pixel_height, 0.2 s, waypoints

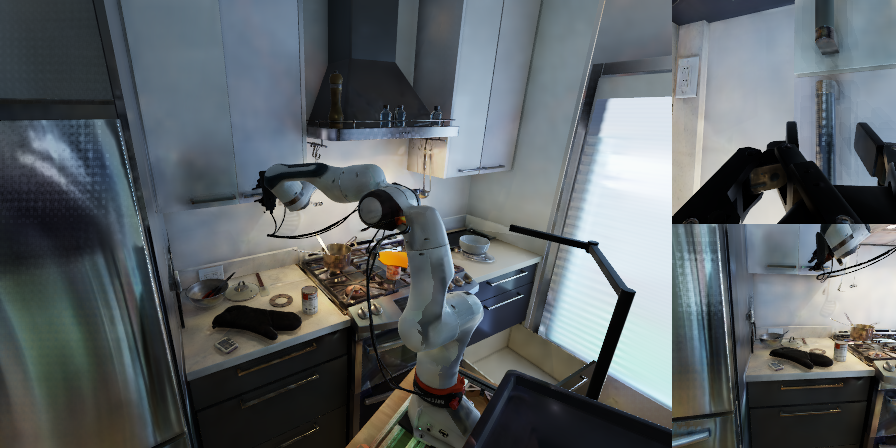R -336 327 1311, -79 34 50, -19 -92 34, 46. Camera 870, 0 33 94, 100 0 0

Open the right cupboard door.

R253195538501501501499
